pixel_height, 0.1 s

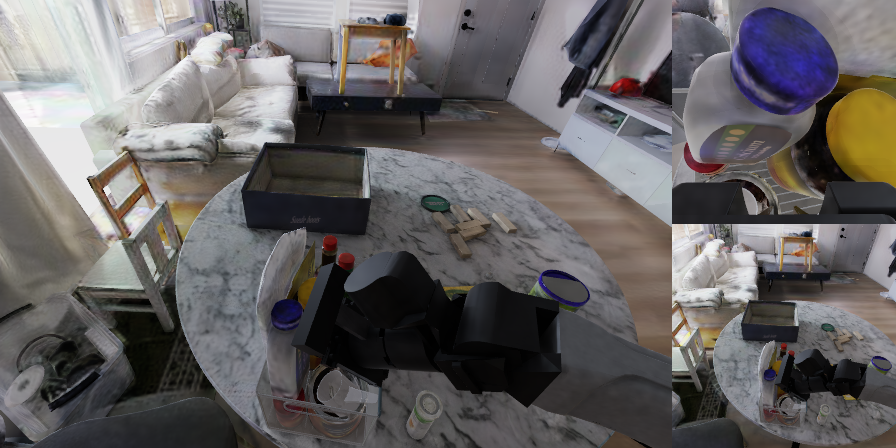R 39 430 228, -57 73 38, 29 -26 92, 17. Camera 516, 4 63 78, 100 -6 0

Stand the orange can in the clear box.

R345356086499500500501
